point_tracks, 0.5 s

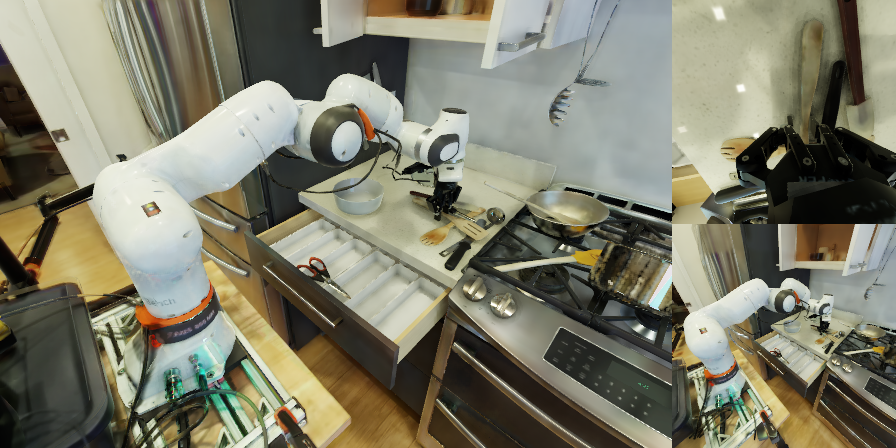R 349 -30 1091, 8 80 60, 83 -39 40, 34. Camera 627, -3 -82 -58
0: (445.7, 183.3, 1.019)
1: (435.6, 218.0, 1.080)
2: (447.0, 211.8, 1.102)

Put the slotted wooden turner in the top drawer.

0: (447.2, 183.5, 1.022)
1: (440.9, 215.8, 1.091)
2: (445.2, 213.6, 1.099)
